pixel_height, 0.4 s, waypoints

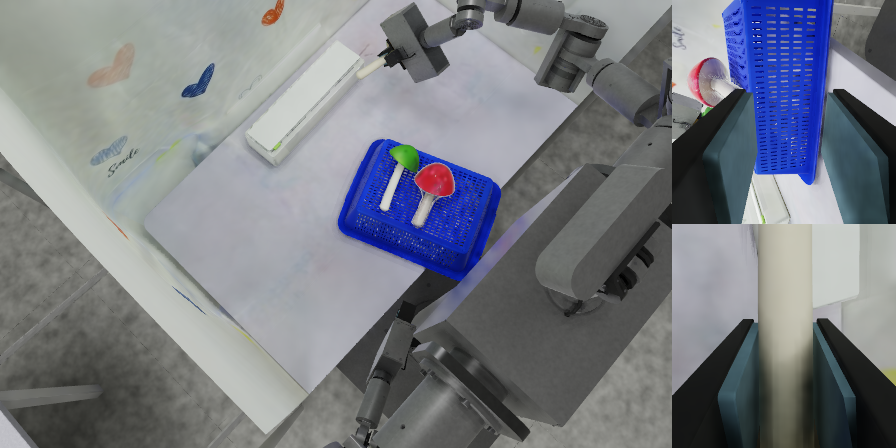R 122 1073 703, -45 85 28, -56 -51 65, 18. L 146 1104 110, 37 42 83, -16 91 -39, 28. Camera 1234, 0 96 27, 100 0 0

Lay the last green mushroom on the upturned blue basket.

R433096201479465470494 L406314127500500499501
